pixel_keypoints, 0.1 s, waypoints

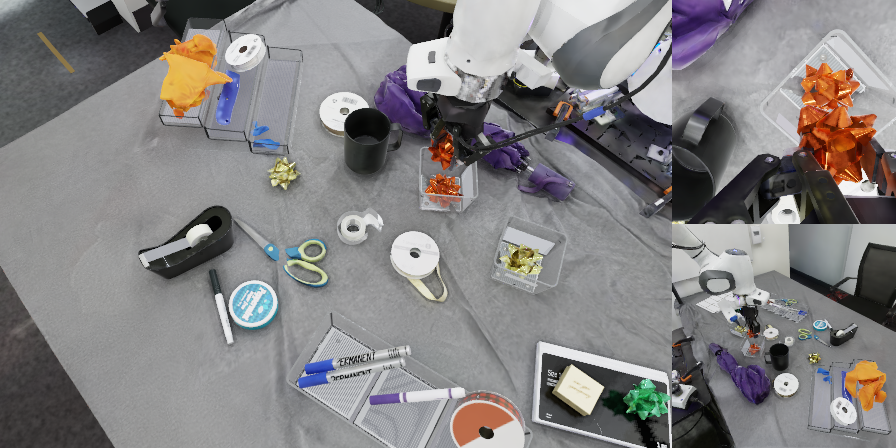R 181 -113 789, 1 47 88, 61 70 -37, 38. Camera 777, 0 -46 -89

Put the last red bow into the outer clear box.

R633332516611398506620410524
